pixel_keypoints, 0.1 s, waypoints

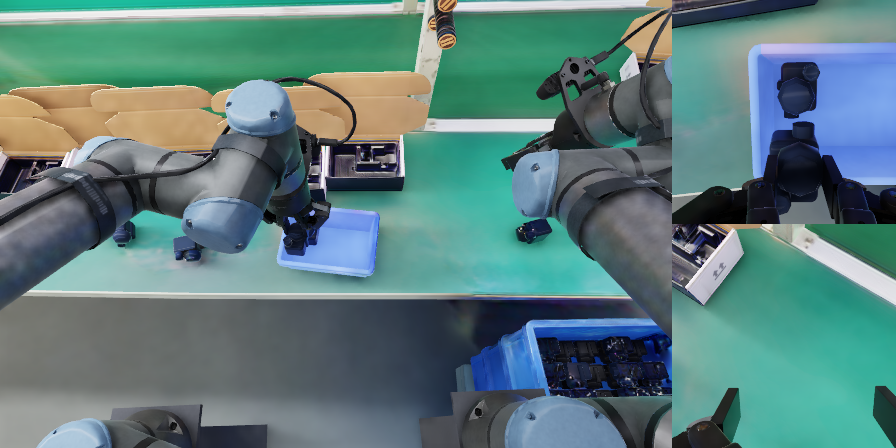R 339 -129 707, -19 8 98, 85 -49 20, 87. L -72 8 720, 5 45 89, 99 11 -11, 31. Camera 772, -6 -45 -89

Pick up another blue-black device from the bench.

R783381578712436570759404560 L449457500466508503456506498
